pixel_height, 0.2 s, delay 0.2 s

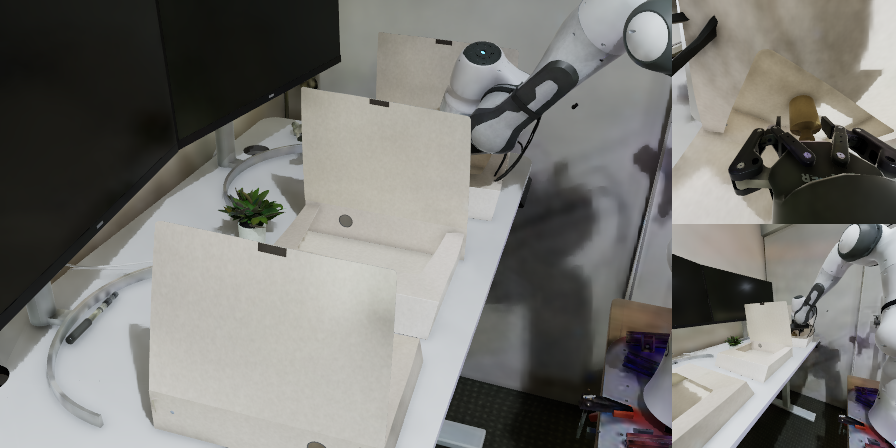R 246 697 1509, -10 87 48, -97 1 -22, 72. Camera 745, 0 50 87, 100 -1 0

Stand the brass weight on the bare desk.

R438165033503500502462
